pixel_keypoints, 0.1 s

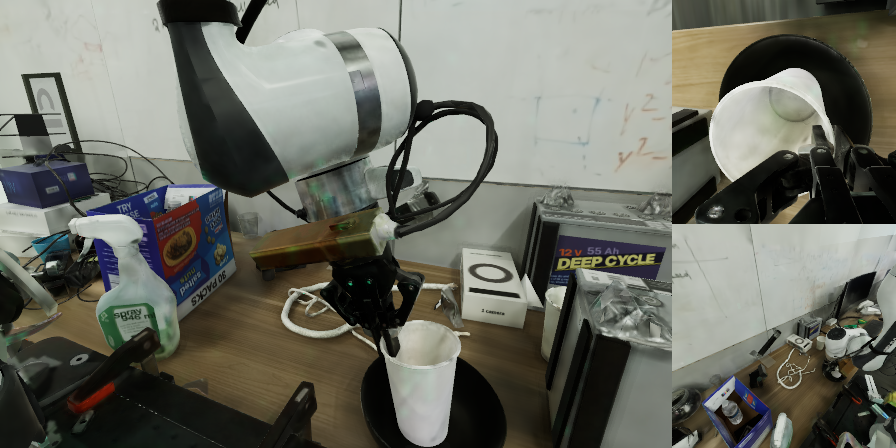R 62 144 401, 30 94 16, -82 17 55, 6. Camera 416, -3 -94 -34

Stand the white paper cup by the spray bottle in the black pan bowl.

R529555536569686536546685539
